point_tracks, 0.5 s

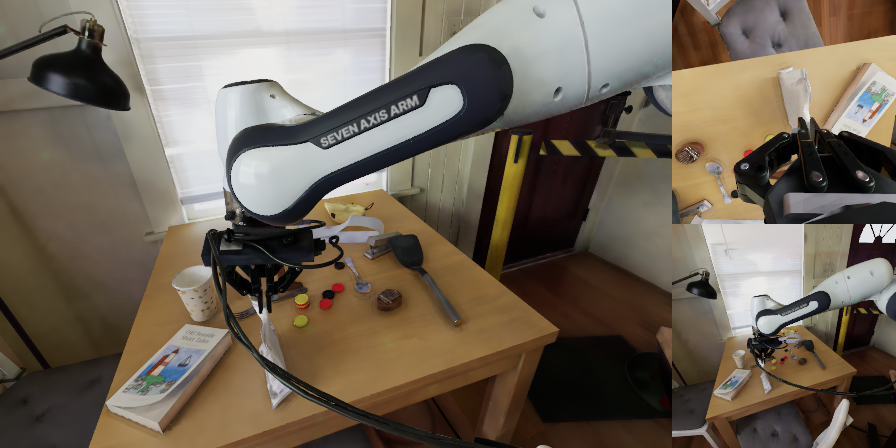R -120 137 533, -4 89 45, -99 4 -16, 9. Camera 536, -6 -88 -47
0: (260.2, 243.2, 0.479)
1: (274.0, 303.6, 0.535)
2: (256.6, 305.0, 0.530)

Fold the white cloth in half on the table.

0: (261.2, 243.4, 0.479)
1: (272.6, 303.7, 0.535)
2: (260.4, 304.7, 0.532)
